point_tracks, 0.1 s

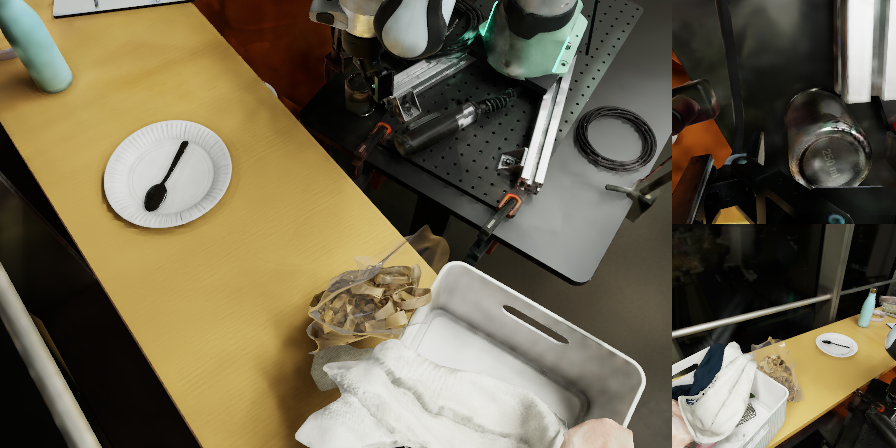R 47 -253 1109, 0 45 89, 51 76 -39, 88. Camera 919, 0 -46 -89
0: (363.9, 40.6, 1.002)
1: (346.0, 68.4, 1.130)
2: (376.8, 107.6, 1.088)

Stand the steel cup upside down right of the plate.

0: (363.2, 41.5, 1.001)
1: (350.7, 76.9, 1.121)
2: (370.4, 101.4, 1.094)
